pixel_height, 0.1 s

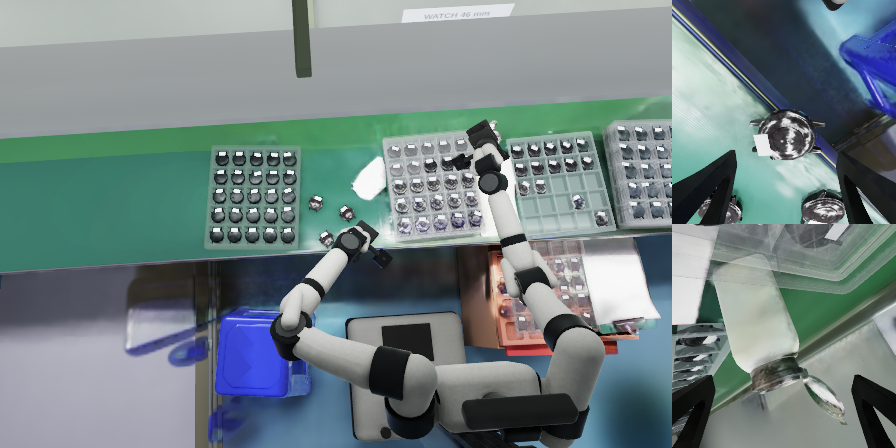R 470 1280 575, 39 70 60, -58 -33 75, 89. L 62 1351 257, -1 100 1, -63 0 -77, 67. Camera 1391, 0 97 23, 100 0 0

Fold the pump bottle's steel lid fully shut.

R492136104502500501499 L358247021499500500501
